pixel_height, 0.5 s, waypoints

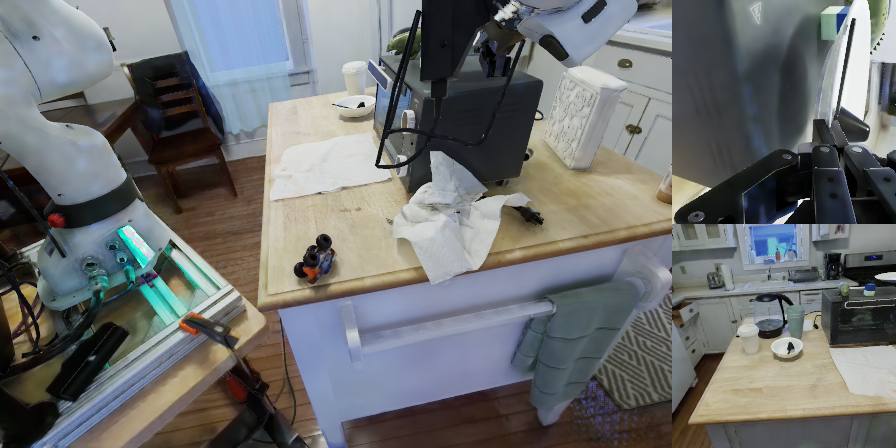R 205 110 538, 12 47 88, 7 -88 46, 3. Camera 390, -7 61 79, 99 11 0

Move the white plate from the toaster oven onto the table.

R365033298505481500497
